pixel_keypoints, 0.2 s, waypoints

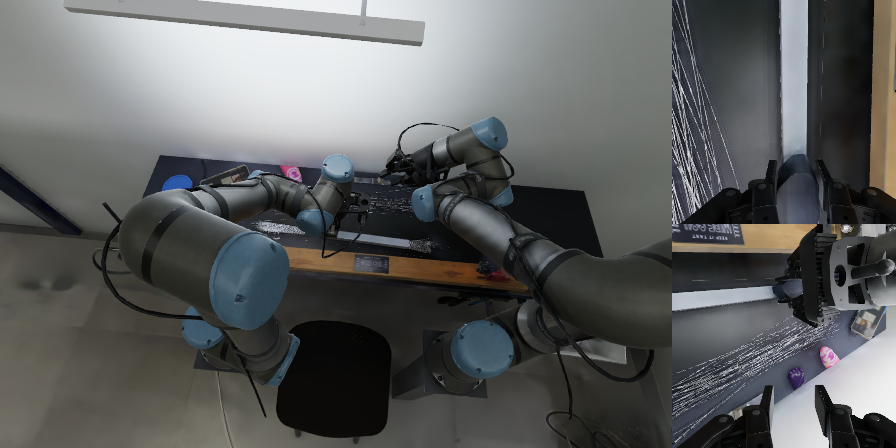R 149 -130 1011, -63 22 75, -73 -50 -47, 39. L -3 16 1113, -1 49 87, -14 86 -48, 36. Camera 1028, 2 -49 -87

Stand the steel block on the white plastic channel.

R587409500559439498547423502 L499478502498525497500492506
